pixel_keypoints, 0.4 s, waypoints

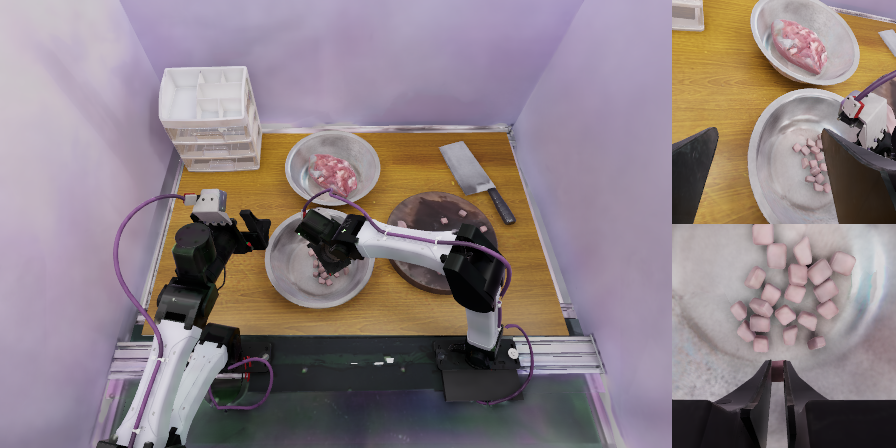R -10 110 965, -21 19 96, 83 -49 28, 9. L -196 -6 830, 24 -69 68, 94 -1 -34, 86. Camera 965, 0 -50 -87

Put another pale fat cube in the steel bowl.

R495566501482569503489564500 L390557500434496500394497500
